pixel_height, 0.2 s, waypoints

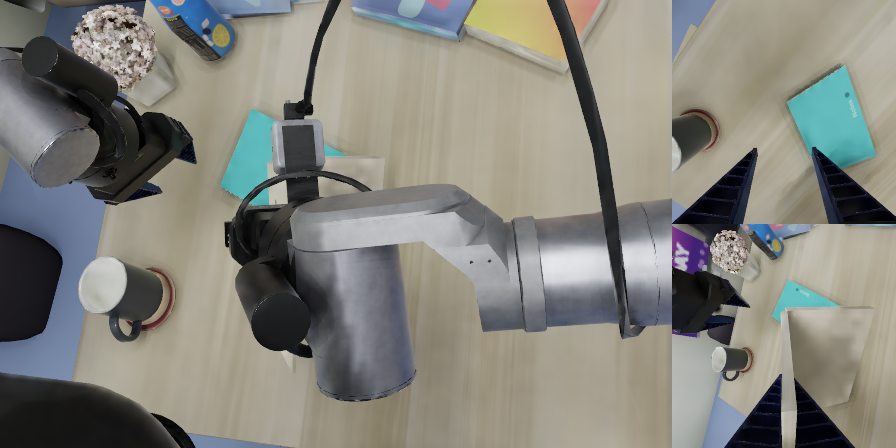R -303 631 217, -53 69 49, 83 54 13, 7. L -493 707 322, -14 97 21, 83 0 56, 56. Camera 866, -35 89 29, 93 36 0

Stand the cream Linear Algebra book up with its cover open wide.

R278219241501499501493 L173173159500500500499
